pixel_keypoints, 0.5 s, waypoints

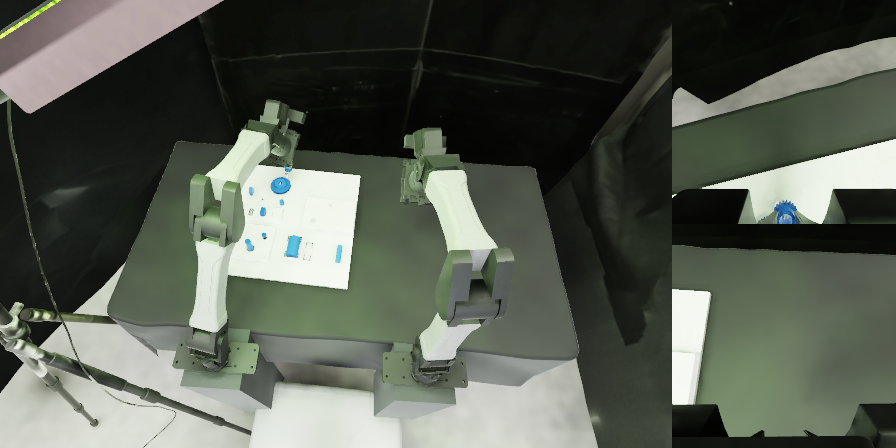R 197 -55 947, 2 2 100, 100 5 -2, 32. L -148 -176 1112, 18 -3 98, 94 31 -16, 13. Camera 932, 1 -52 -86

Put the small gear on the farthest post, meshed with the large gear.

R586462500567467500584469500 L436408511452417511446415509
